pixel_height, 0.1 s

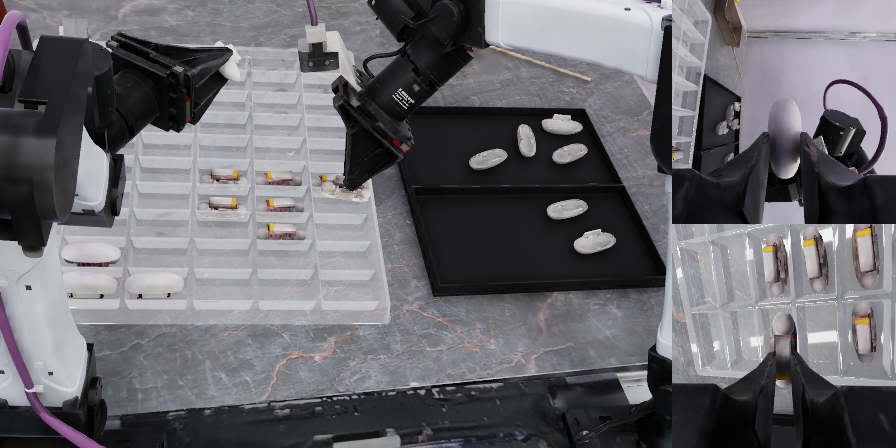R 114 621 586, -60 76 -25, 0 31 95, 13. L -48 533 646, 45 2 89, -1 -100 3, 22. Camera 713, 12 77 63, 99 -16 0

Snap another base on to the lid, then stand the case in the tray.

R356135140496519521487 L220064181500501500478
